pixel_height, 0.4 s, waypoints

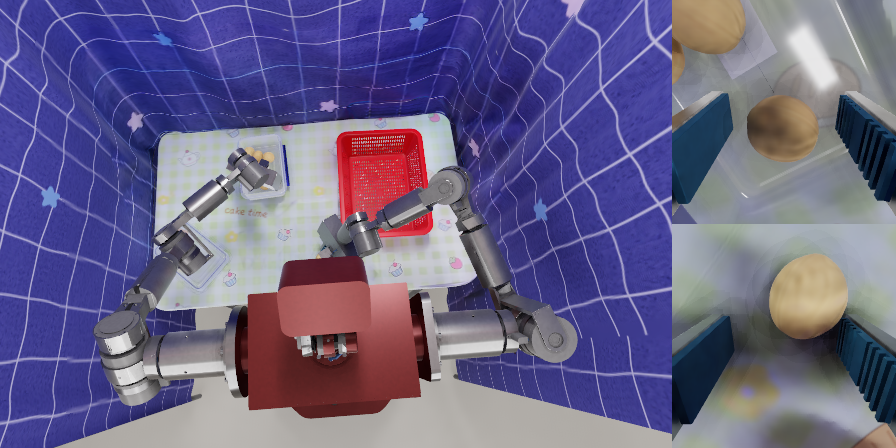R -36 1204 274, -25 96 -9, -54 -6 84, 58. L -249 1197 521, 4 98 20, 93 4 -37, 58. Camera 1224, -1 95 30, 100 1 0

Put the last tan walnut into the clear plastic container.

R343239133503497492499 L265182027500500500501
